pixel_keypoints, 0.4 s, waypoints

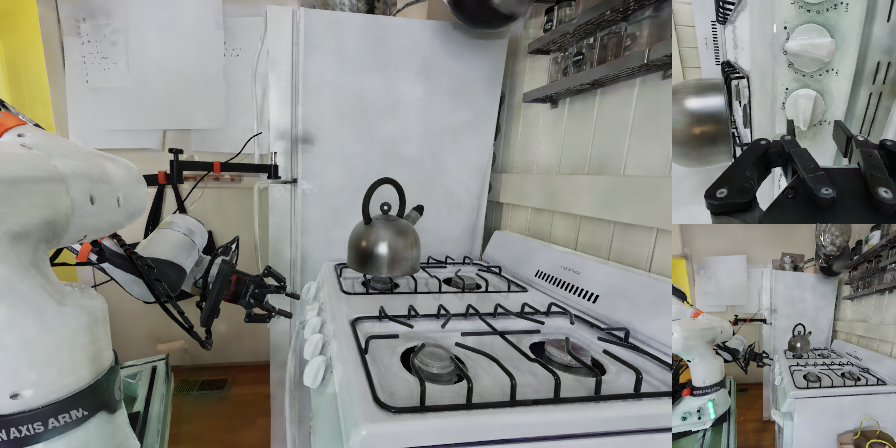R -104 191 701, 91 37 17, -38 92 9, 44. Camera 290, 3 -99 -17

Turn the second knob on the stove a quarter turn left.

R395588484451595480439636481
